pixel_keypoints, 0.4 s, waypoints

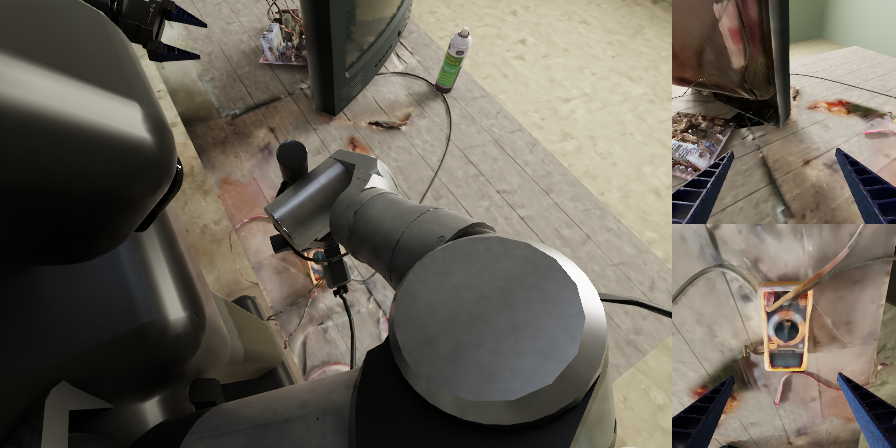R -39 33 644, -4 29 96, -94 31 -14, 103. L -309 -417 705, 96 10 27, 3 91 -41, 103. Camera 712, 0 -41 -91

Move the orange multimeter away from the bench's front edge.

R481515576507527560457551562
